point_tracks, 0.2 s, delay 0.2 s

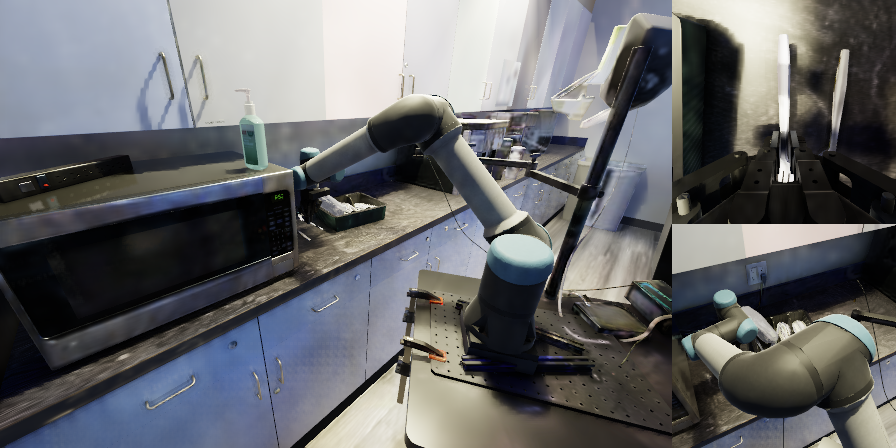R -117 -21 1179, -6 87 48, -73 29 -61, 8. Camera 519, 0 -91 -41
0: (309.3, 193.7, 1.121)
1: (311.6, 218.3, 1.187)
2: (306.6, 220.1, 1.170)

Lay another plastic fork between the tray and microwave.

0: (308.2, 199.0, 1.135)
1: (311.9, 222.4, 1.207)
2: (303.4, 225.2, 1.181)
